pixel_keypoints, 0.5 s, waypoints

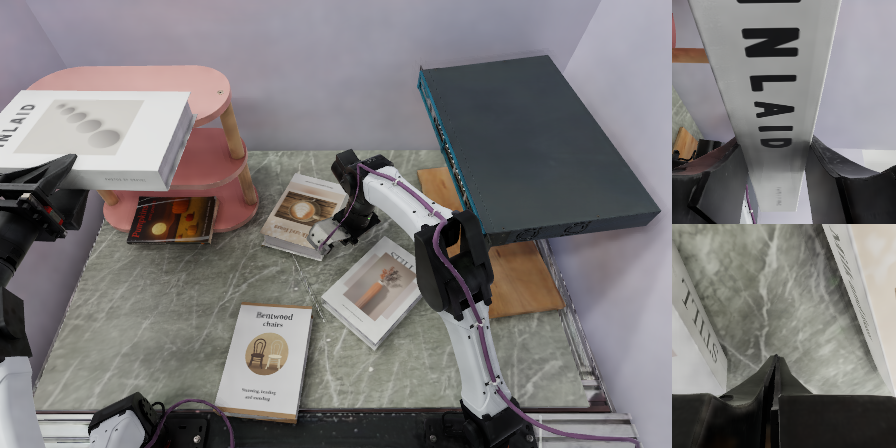R 55 19 949, -17 54 83, -66 -68 31, 0. L -362 -70 543, 5 -81 59, -2 -59 -81, 39. Camera 844, -1 -57 -82

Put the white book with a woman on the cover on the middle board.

R538470510532520507527512508 L194533499228406507247441491
